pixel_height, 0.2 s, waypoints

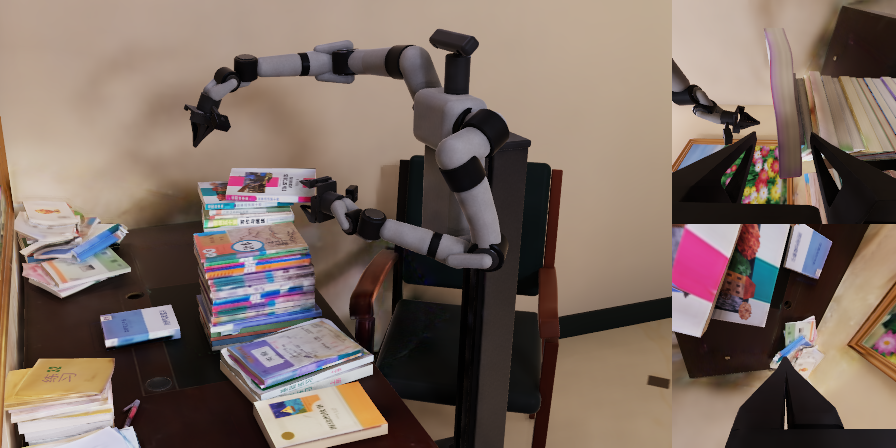R -377 534 2097, -36 93 -7, -76 -34 -56, 0. L -84 651 2012, -69 0 72, 0 100 0, 66. Camera 967, 0 34 94, 100 0 0

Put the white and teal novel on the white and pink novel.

L304194316500500500460
